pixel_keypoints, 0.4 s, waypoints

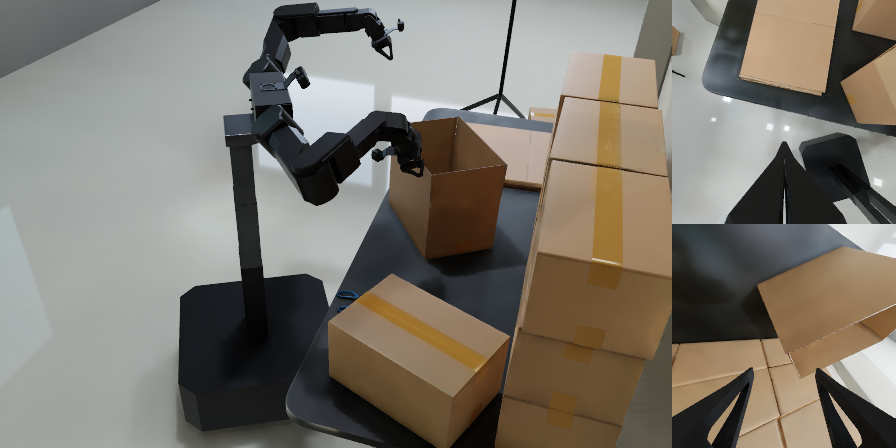R 237 -172 1903, 43 51 74, -1 -82 57, 70. L 206 -634 2508, 50 74 46, -8 57 -82, 0. Base. Camera 1297, 0 -83 -56

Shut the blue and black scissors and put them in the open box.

R557387483573441485572404484 L539211500554253500554251500 B500500500
